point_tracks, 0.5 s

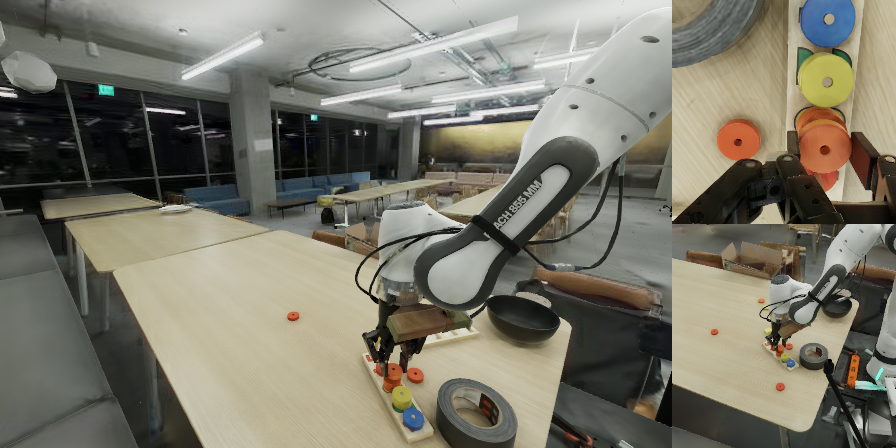R 120 298 560, 1 97 25, -96 7 -28, 36. Camera 488, -1 -97 -25
0: (396.7, 316.6, 0.531)
1: (405.8, 364.9, 0.568)
2: (381.5, 370.9, 0.553)

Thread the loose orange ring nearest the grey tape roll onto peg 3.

0: (395.6, 318.5, 0.530)
1: (397.2, 368.5, 0.563)
2: (388.5, 370.6, 0.557)
